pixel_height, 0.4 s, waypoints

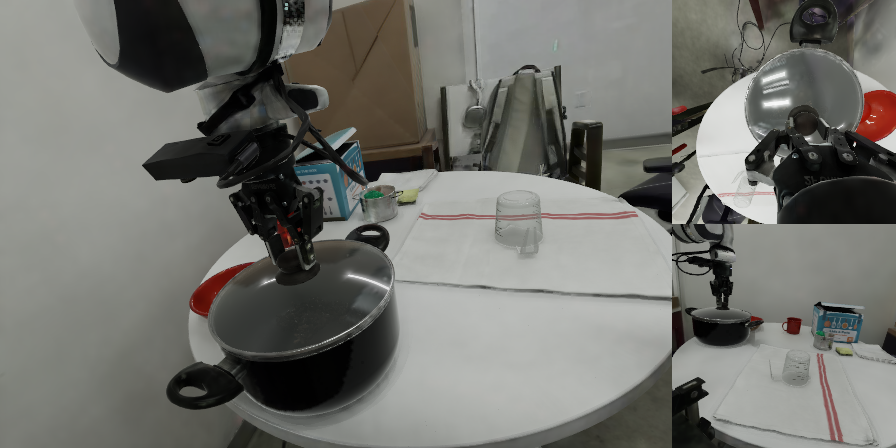R -101 202 394, 1 100 0, -84 1 55, 46. Camera 362, -9 39 92, 98 22 0

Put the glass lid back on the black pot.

R295266147500501501459
